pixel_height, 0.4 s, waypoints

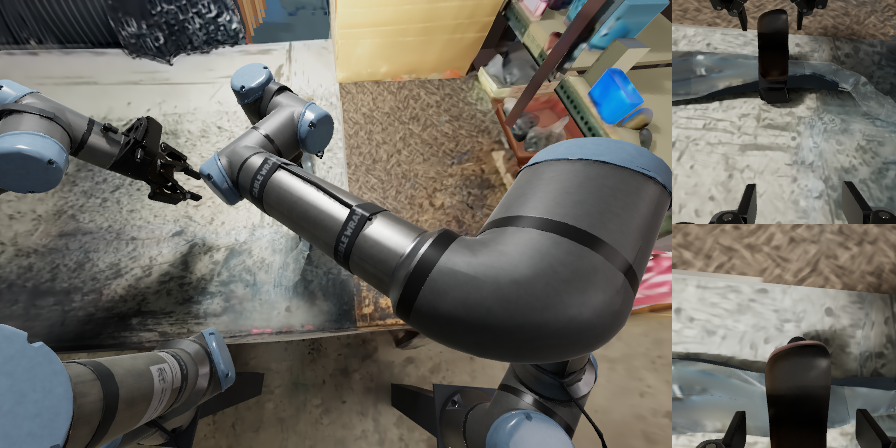R -91 619 441, 17 98 2, 15 0 -99, 75. L -327 547 378, 55 83 9, 16 0 -99, 61. Camera 761, 0 89 45, 100 0 0

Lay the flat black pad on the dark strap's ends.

R301173183500500500499 L198187214500500500501
